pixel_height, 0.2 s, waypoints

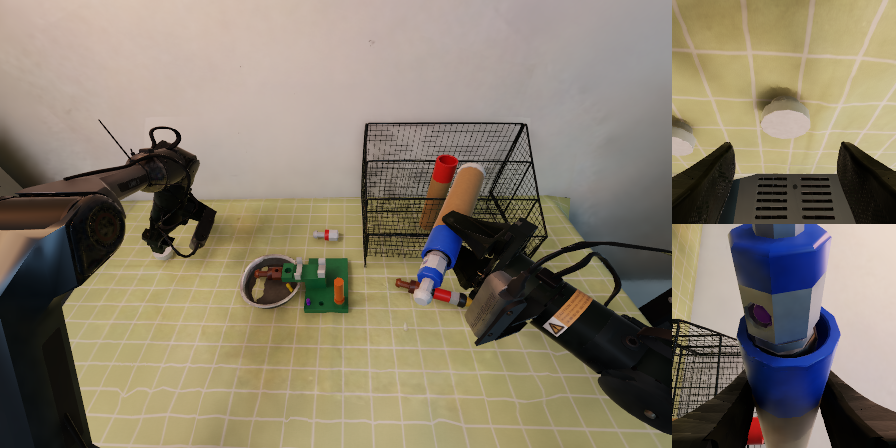R 145 287 252, -58 0 81, 0 -100 0, 40. L -397 476 421, -50 87 0, 0 1 -100, 64. Camera 548, -2 73 69, 100 2 0

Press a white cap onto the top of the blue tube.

R450233262500500500460 L164244043500500500501
